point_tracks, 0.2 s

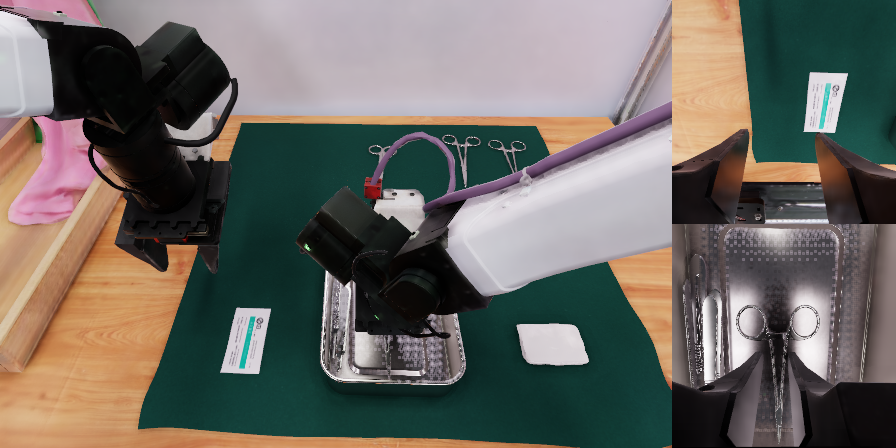R 60 113 556, 3 10 99, 100 0 -3, 22. L -167 39 500, 2 47 88, 100 1 -3, 55. Camera 494, -1 -71 -70
0: (393.6, 325.3, 0.436)
1: (367.4, 313.2, 0.556)
2: (400.6, 313.4, 0.555)
10: (147.1, 204.9, 0.394)
11: (222.1, 258.8, 0.499)
12: (156.2, 257.8, 0.501)

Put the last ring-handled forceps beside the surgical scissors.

0: (394.4, 326.8, 0.437)
1: (376.9, 314.7, 0.557)
2: (392.8, 314.7, 0.556)
10: (147.1, 205.0, 0.394)
11: (222.2, 258.7, 0.499)
12: (156.1, 257.8, 0.501)
